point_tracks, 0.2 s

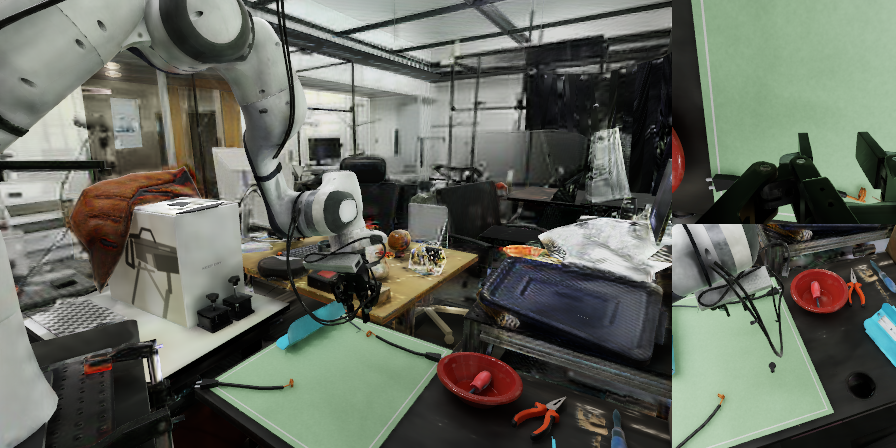R 55 221 858, 14 98 15, -80 2 60, 38. Camera 552, -2 -97 -23
0: (352.1, 268.3, 0.840)
1: (369.1, 318.0, 0.841)
2: (348.8, 314.6, 0.876)

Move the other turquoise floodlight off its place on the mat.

0: (343.7, 263.2, 0.869)
1: (359.5, 311.6, 0.868)
2: (340.4, 308.3, 0.904)
